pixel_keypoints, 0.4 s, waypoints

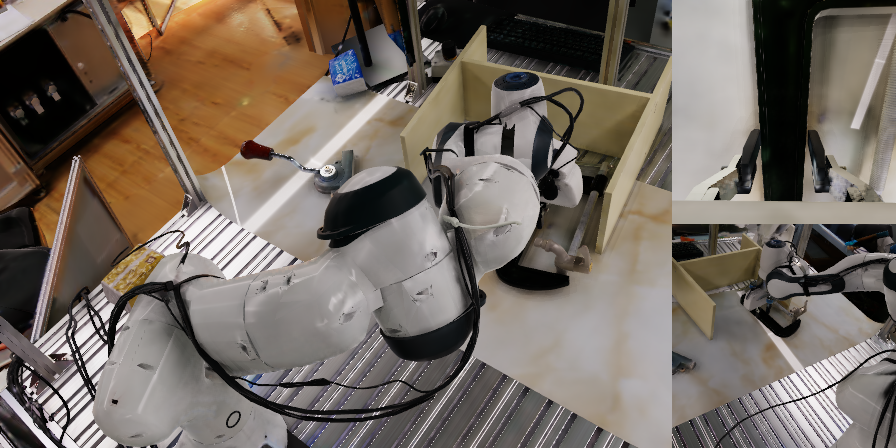R 366 -10 1214, 25 66 71, 83 23 -50, 43. Camera 992, -20 -64 -74

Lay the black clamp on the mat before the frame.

R681429499679494490689497508
